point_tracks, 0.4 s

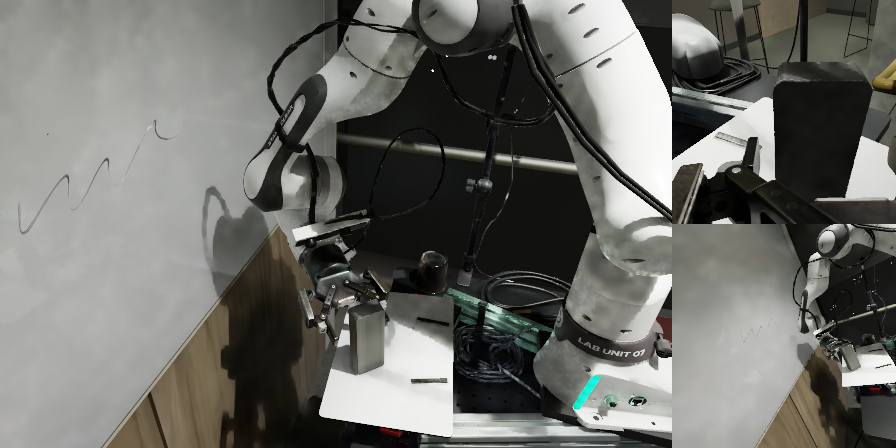R 42 175 752, 41 71 -58, -91 26 -33, 88. Camera 683, 0 -84 -55
0: (331.8, 275.7, 0.821)
1: (391.6, 322.1, 0.770)
2: (331.8, 345.0, 0.734)

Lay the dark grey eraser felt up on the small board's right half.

0: (333.1, 274.1, 0.822)
1: (383.1, 323.8, 0.766)
2: (345.7, 338.7, 0.743)
